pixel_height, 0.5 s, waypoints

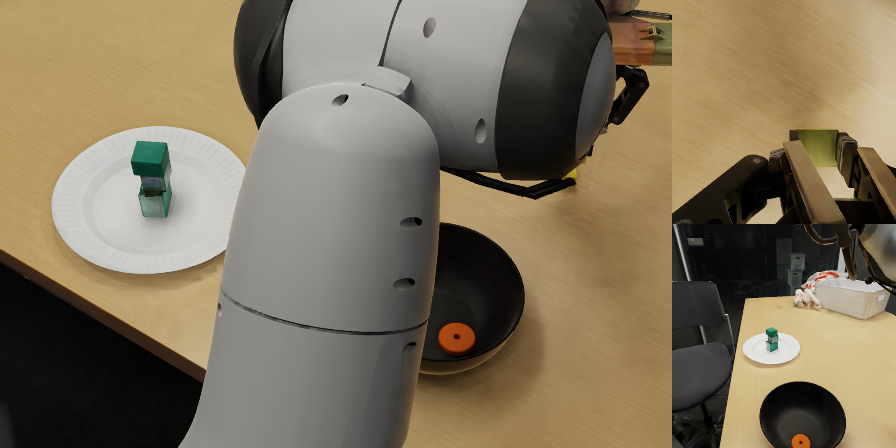R 264 781 775, 1 97 -23, -99 3 10, 31. Camera 856, 0 77 64, 100 0 0

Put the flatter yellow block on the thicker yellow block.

R566152044505495504469
